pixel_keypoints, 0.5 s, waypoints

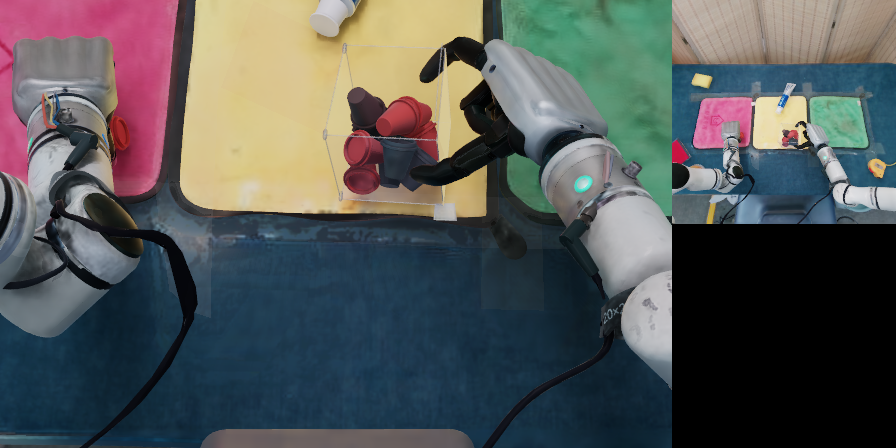R 75 -76 863, -84 13 53, 12 -90 42, 82, tips -13 81 140, -19 148 150, -26 80 94, -40 82 78, -56 82 70. L -204 -81 958, 23 37 90, -16 -90 42, 43, tips 13 93 127, 31 128 146, 28 79 83, 42 83 73, 66 79 80. Camera 851, 0 -43 -90

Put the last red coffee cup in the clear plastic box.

R735315500588430504597290496t500500500i500500500 L208261503272350493273378511t498504494i500490497m500500500r500500500
